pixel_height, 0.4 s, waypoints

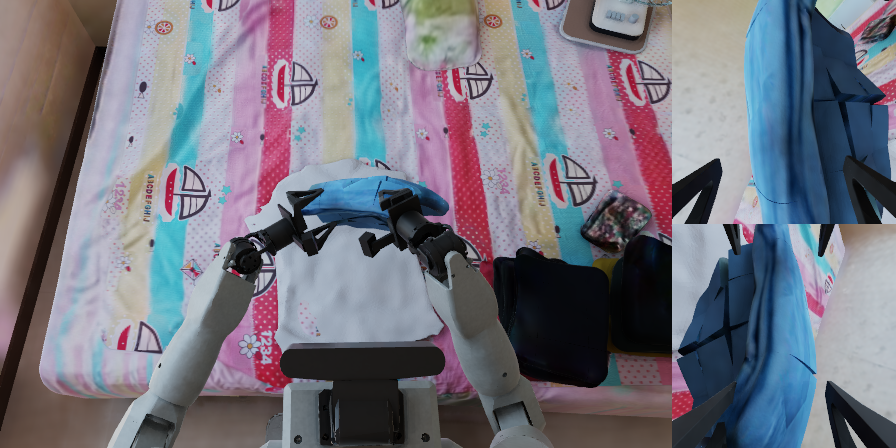R 101 981 479, -38 58 72, -29 -81 51, 64. L -33 1054 509, 83 6 56, 28 81 -51, 89. Camera 1418, -1 91 41, 100 1 0

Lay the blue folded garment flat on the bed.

R388206437500500500459 L339200366500499499500
